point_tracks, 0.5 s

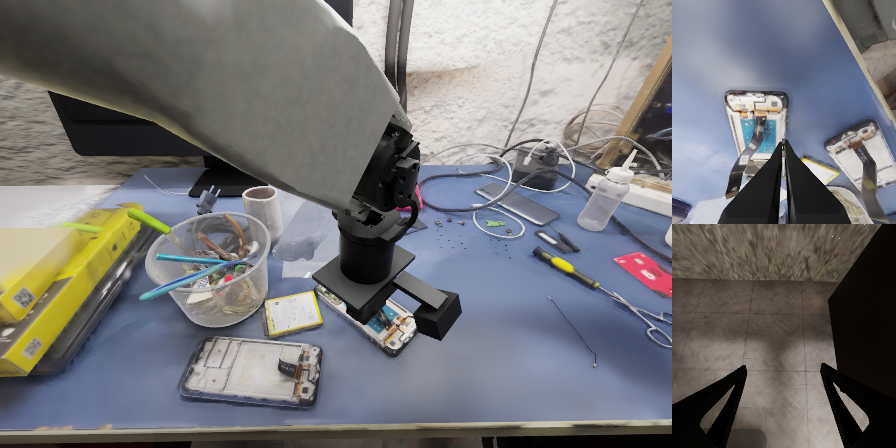R 364 430 675, -1 19 98, 100 -4 2, 89. L 33 116 388, 1 79 61, -69 44 -57, 3. Base. Camera 362, -1 -79 -61
0: (533.9, 444.5, 0.557)
1: (474.7, 417.1, 0.674)
2: (522.9, 414.7, 0.676)
10: (367.1, 244.2, 0.315)
11: (355.9, 320.1, 0.382)
12: (367.5, 308.8, 0.395)
base: (0.000, 0.000, 0.000)

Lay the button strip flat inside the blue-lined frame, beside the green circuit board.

0: (534.0, 444.4, 0.557)
1: (474.7, 417.1, 0.674)
2: (523.0, 414.7, 0.676)
10: (357.6, 240.7, 0.328)
11: (348.9, 314.0, 0.395)
12: (359.5, 305.0, 0.407)
